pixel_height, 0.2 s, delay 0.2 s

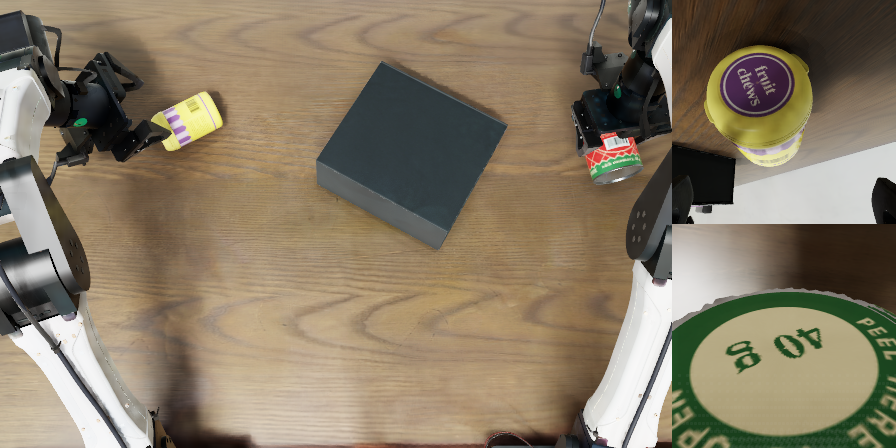R 378 843 416, 3 99 -12, 98 0 19, 69. L -259 825 460, 54 76 37, -50 -6 86, 85. Camera 913, 0 94 33, 100 0 0

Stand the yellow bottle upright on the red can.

R591127126524510496495 L182121034492499498501
